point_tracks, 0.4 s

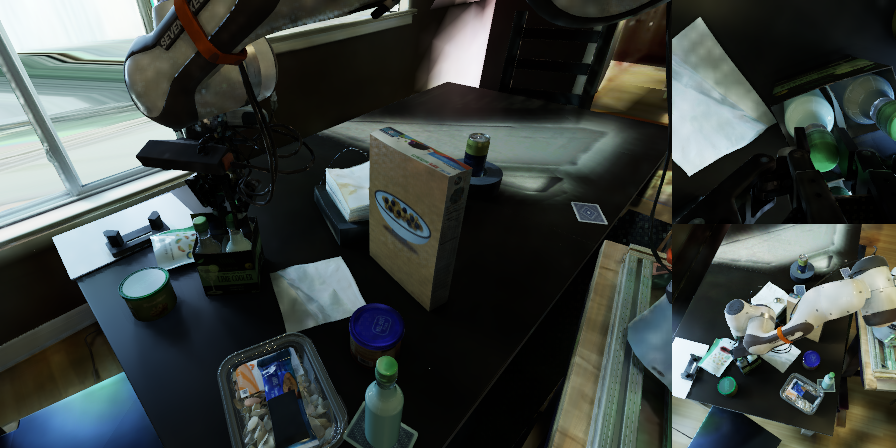R -189 -5 673, 4 83 56, -96 -12 25, 26. Camera 545, -4 -81 -59
0: (217.7, 160.4, 0.606)
1: (243.3, 223.0, 0.667)
2: (221.1, 219.9, 0.679)

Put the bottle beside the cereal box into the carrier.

0: (221.1, 161.3, 0.607)
1: (250.3, 224.1, 0.668)
2: (218.1, 219.8, 0.682)
